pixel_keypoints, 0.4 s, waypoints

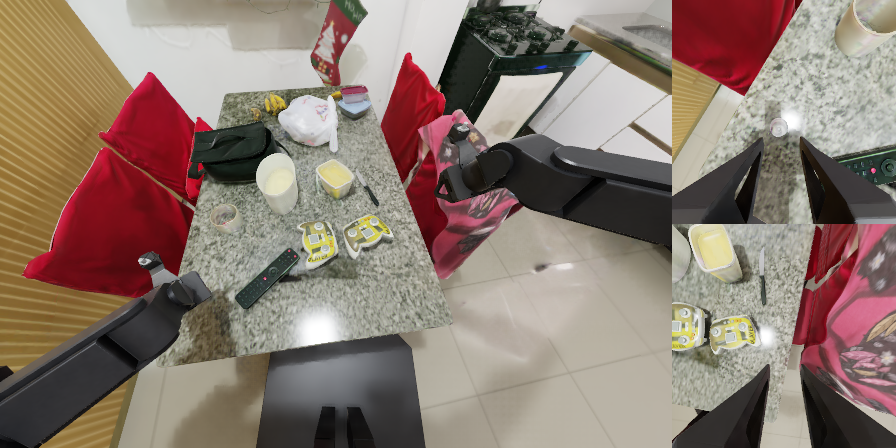R 249 -76 485, -13 13 98, 95 -28 16, 34. L -343 161 510, -29 14 95, 79 -53 32, 42. Base. Camera 594, 0 -52 -86

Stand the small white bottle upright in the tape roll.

R652421500597456499619445501 L342613578373587562347613558 B500500500
